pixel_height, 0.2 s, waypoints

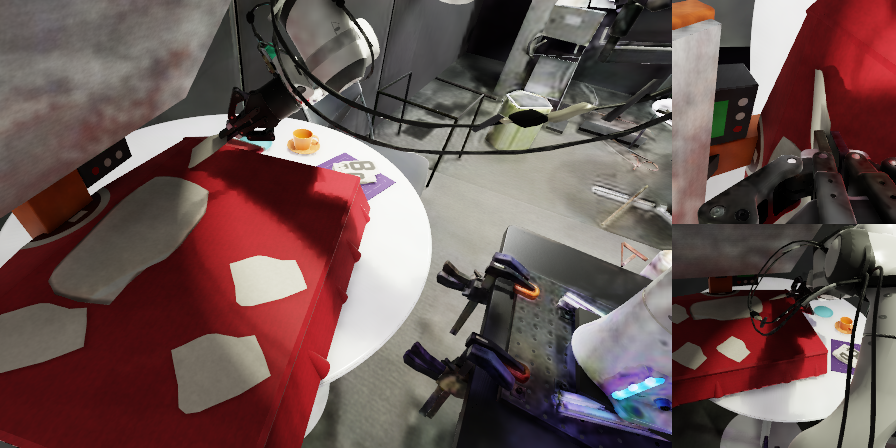R -195 367 636, -80 57 -17, 56 82 11, 3. Camera 526, 7 69 72, 100 -10 0

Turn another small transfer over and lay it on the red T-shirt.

R230142142500499500527
